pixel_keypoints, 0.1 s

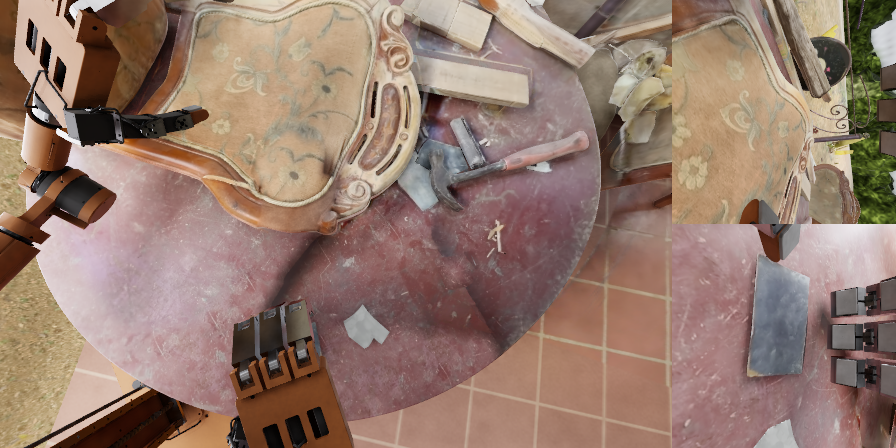R -119 236 486, -20 19 96, -50 82 -27, 63, tips -133 -46 137, -164 -119 132, -140 -148 130, -117 -173 117. L -218 -222 429, 45 -13 88, 9 -98 -19, 121, tips -131 37 143, -216 178 107, -191 208 105, -161 232 94. Camera 565, 1 -21 -98

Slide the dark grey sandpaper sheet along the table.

R425745500442675499416739503t500500500m499500500r500500500 L262228499i501500500m500500500r500500500
